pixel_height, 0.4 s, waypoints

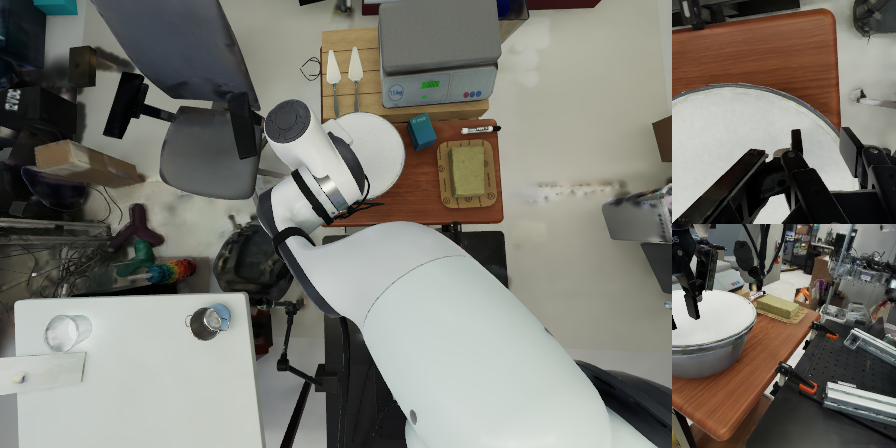R -80 670 170, 4 100 -1, -100 4 7, 34. Camera 844, -8 99 8, 100 8 0

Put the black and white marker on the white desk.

R386160167502563504501
